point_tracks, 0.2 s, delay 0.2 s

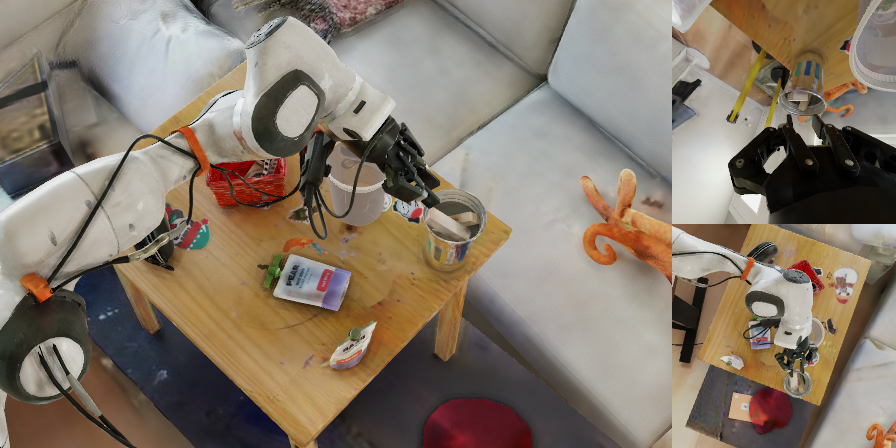R 139 -49 1197, 66 58 47, 11 -70 70, 36. Camera 1180, 0 -51 -86
0: (378.5, 140.0, 1.140)
1: (429.6, 204.1, 1.177)
2: (430.8, 178.5, 1.216)

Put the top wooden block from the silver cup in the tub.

0: (379.6, 141.9, 1.143)
1: (430.7, 205.8, 1.179)
2: (431.9, 180.4, 1.219)
